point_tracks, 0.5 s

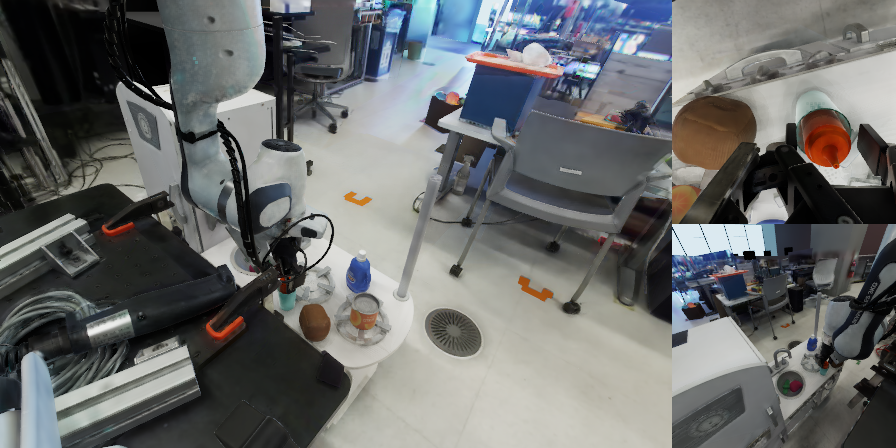R -120 136 765, -9 79 61, -60 -53 60, 52. Camera 668, 9 -79 -61
0: (284.5, 243.3, 0.693)
1: (292.9, 291.9, 0.744)
2: (277.5, 272.5, 0.787)

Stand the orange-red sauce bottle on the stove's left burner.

0: (285.7, 243.4, 0.696)
1: (294.1, 291.8, 0.747)
2: (278.6, 272.6, 0.790)
